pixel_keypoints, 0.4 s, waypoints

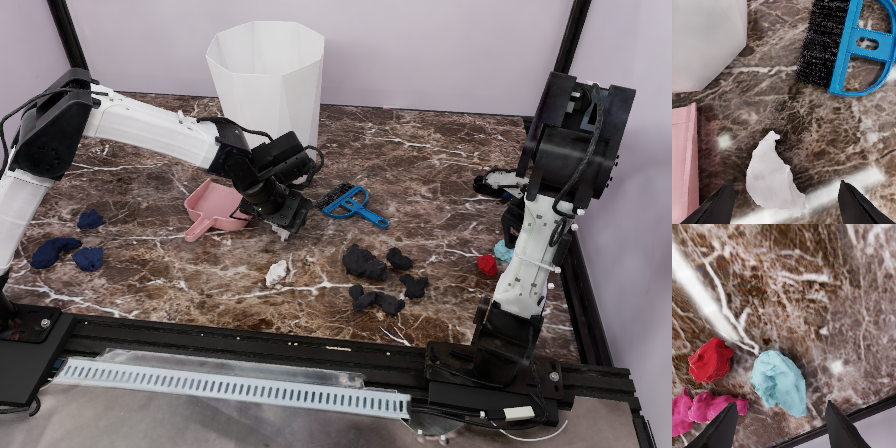R 329 16 1013, -14 65 75, 61 -54 58, 63. L -98 -13 1071, 21 32 93, 89 34 -31, 71. Camera 767, 0 -72 -69

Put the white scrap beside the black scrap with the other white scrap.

R712430479673522478693482482 L428464517468510515430488514
